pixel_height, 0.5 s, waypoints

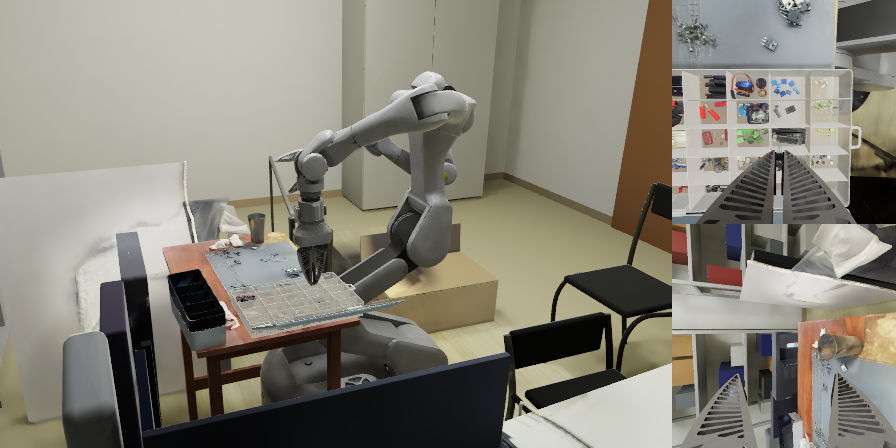R -185 568 2057, -87 38 -32, 34 93 15, 119. L -66 724 1526, 1 100 0, 93 -1 38, 8. Camera 809, 0 34 94, 100 0 0

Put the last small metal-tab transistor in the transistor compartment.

L320293056500497501493
